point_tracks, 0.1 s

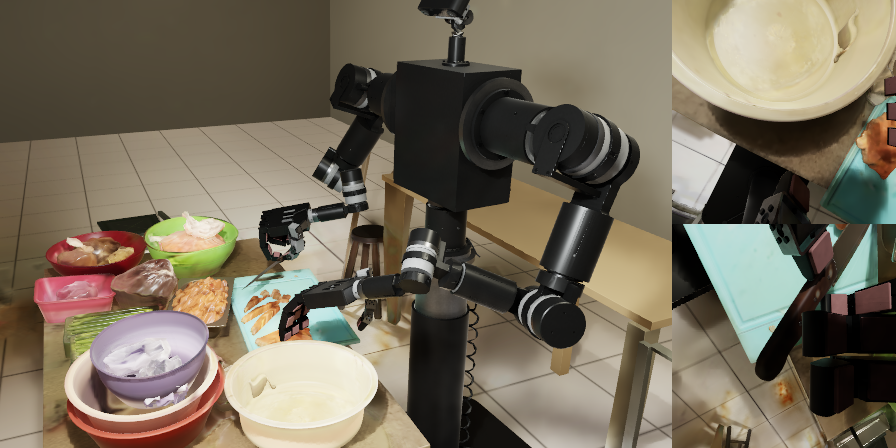R -177 110 2090, -49 82 -29, -54 -3 84, 0, tips -19 94 159, -26 127 155, -16 94 83, -13 113 60. L 23 266 1593, 21 24 95, 82 -57 -4, 117, tips -35 -91 163, 57 -215 209, 52 -241 183, 46 -261 153. Base. Camera 926, 0 -94 -34
0: (300.5, 227.3, 2.125)
1: (283.3, 257.6, 2.082)
2: (280.5, 257.2, 2.099)
3: (-0.019, 0.094, 0.159)
4: (-0.026, 0.127, 0.155)
5: (-0.016, 0.094, 0.083)
6: (-0.013, 0.113, 0.060)
10: (334.7, 326.2, 1.479)
11: (367.6, 314.7, 1.590)
12: (322.6, 345.8, 1.595)
13: (-0.035, -0.091, 0.163)
14: (0.057, -0.215, 0.209)
15: (0.052, -0.241, 0.183)
16: (0.046, -0.261, 0.153)
base: (0.000, 0.000, 0.000)

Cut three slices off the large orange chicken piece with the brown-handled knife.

0: (301.5, 231.7, 2.150)
1: (281.0, 259.7, 2.108)
2: (277.7, 258.2, 2.124)
5: (-0.015, 0.094, 0.083)
6: (-0.012, 0.113, 0.060)
10: (335.4, 327.4, 1.472)
11: (368.3, 315.4, 1.583)
12: (323.3, 346.9, 1.589)
13: (-0.034, -0.091, 0.164)
15: (0.053, -0.241, 0.183)
16: (0.047, -0.262, 0.154)
